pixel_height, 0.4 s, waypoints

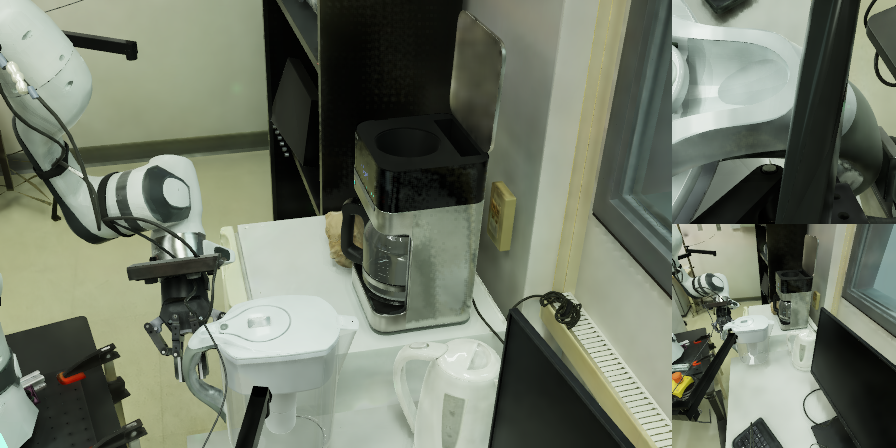R -224 879 963, 13 72 -68, -99 14 -5, 26. Camera 1005, 0 53 85, 100 0 0

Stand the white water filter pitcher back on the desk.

R196414068497507497474
